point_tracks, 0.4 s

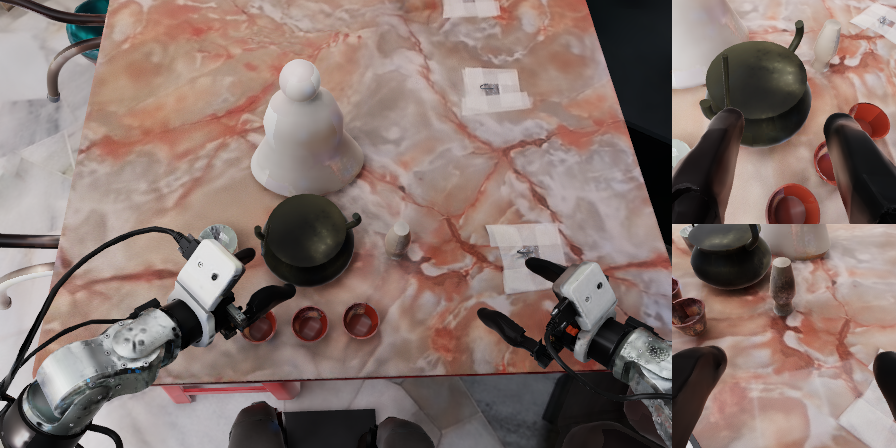R 209 78 627, -63 -41 66, 72 -63 30, 75. L -83 58 620, 59 -33 74, 72 62 -30, 47. Camera 1059, 0 -41 -91
0: (609.3, 345.9, 0.548)
1: (486.2, 316.3, 0.613)
2: (535.7, 263.4, 0.641)
10: (183.9, 320.7, 0.532)
11: (285.2, 292.0, 0.610)
12: (246.4, 255.0, 0.630)

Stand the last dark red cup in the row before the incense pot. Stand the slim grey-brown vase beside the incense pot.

0: (609.3, 345.8, 0.548)
1: (485.9, 316.4, 0.613)
2: (535.9, 263.1, 0.641)
10: (162.6, 320.5, 0.526)
11: (267.5, 292.8, 0.606)
12: (227.0, 254.6, 0.626)
